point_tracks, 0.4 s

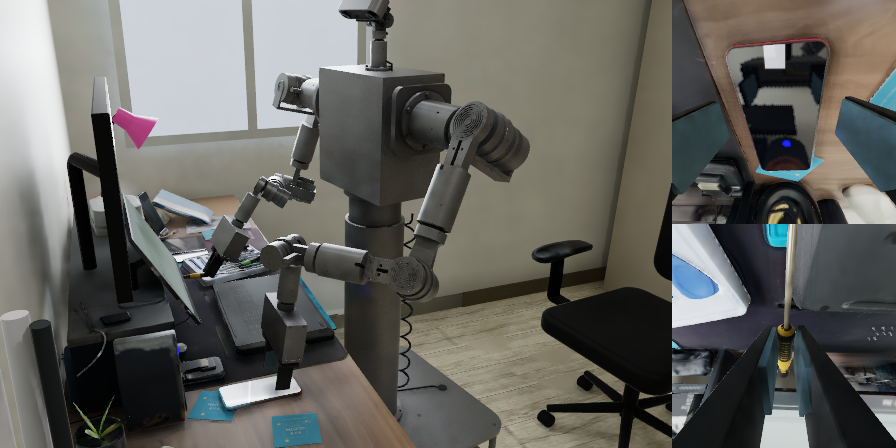R -357 133 1681, -51 85 7, 39 30 -87, 11. L -125 313 1254, -15 95 28, 38 32 -87, 81. Base. Camera 766, 0 -94 -34
0: (231.3, 234.6, 1.672)
1: (208.9, 268.8, 1.694)
2: (211.2, 272.9, 1.667)
10: (283.8, 320.8, 1.220)
11: (283.9, 385.3, 1.210)
12: (269.9, 359.6, 1.298)
base: (0.000, 0.000, 0.000)

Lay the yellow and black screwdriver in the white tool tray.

0: (245.6, 221.9, 1.764)
1: (225.3, 256.2, 1.776)
2: (227.5, 258.4, 1.759)
10: (283.8, 320.8, 1.220)
11: (283.9, 385.3, 1.210)
12: (269.9, 359.5, 1.299)
base: (0.000, 0.000, -0.001)
